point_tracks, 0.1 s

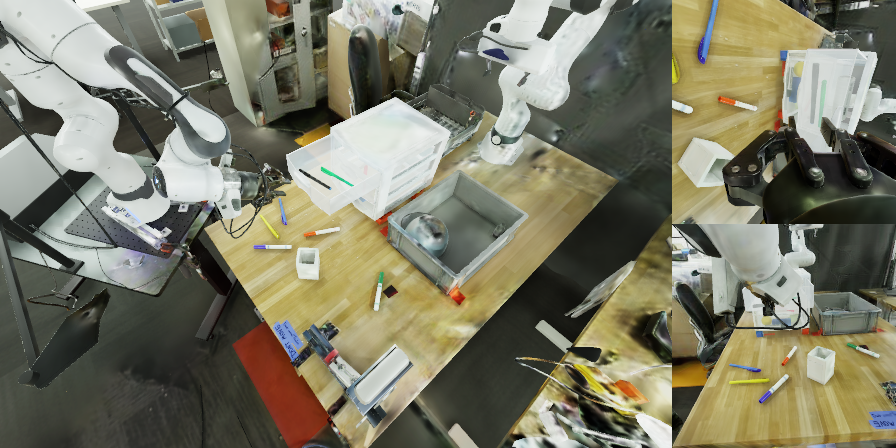R -159 -111 895, 66 -7 75, 42 -79 -44, 34. Camera 924, 0 -59 -81
0: (249.4, 186.5, 0.804)
1: (280.9, 195.0, 0.907)
2: (287.0, 180.0, 0.883)

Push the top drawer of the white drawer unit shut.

0: (251.9, 201.4, 0.830)
1: (286.0, 201.3, 0.922)
2: (289.4, 187.3, 0.889)
